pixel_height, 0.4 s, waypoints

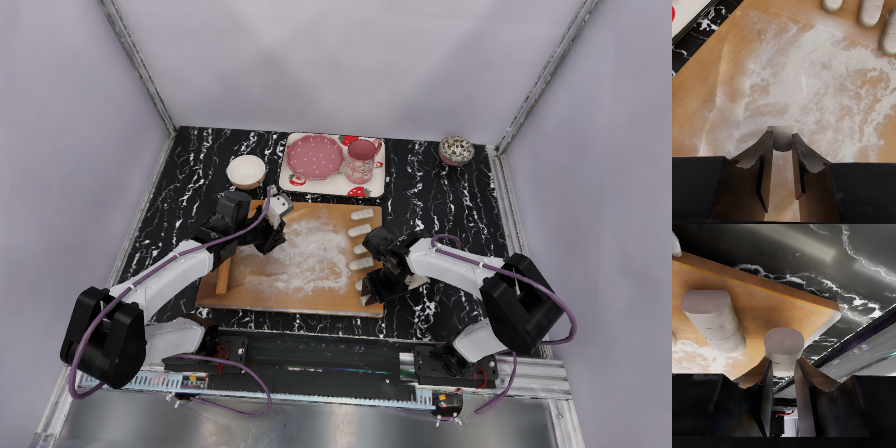R 104 887 300, -13 99 -7, 36 -2 -93, 18. L -124 816 443, 63 60 49, 61 0 -79, 17. Camera 934, 2 86 51, 100 -2 0

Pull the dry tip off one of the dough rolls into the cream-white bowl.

R368298046501500501482 L271215128499496500484
